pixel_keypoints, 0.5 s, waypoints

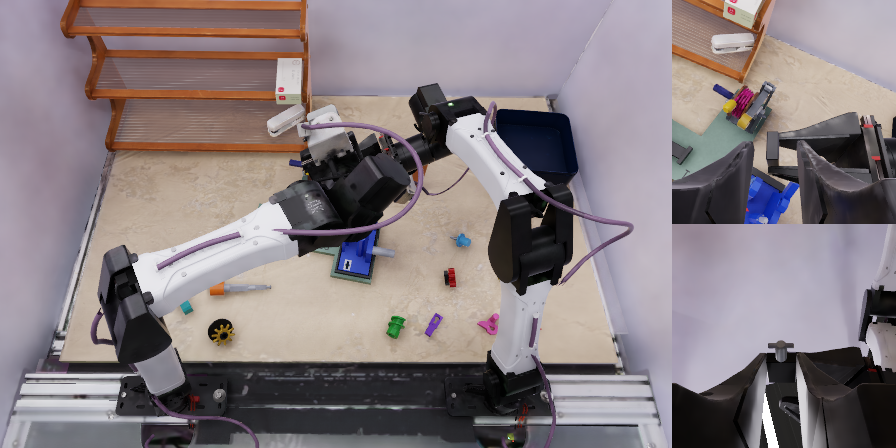R 20 -99 847, -92 36 14, 25 84 -49, 21. L 3 -108 806, -17 -70 69, 93 -35 -13, 33. Camera 966, 1 -48 -88

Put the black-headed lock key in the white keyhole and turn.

R575377500510409494512423506 L516477503507401505496407499
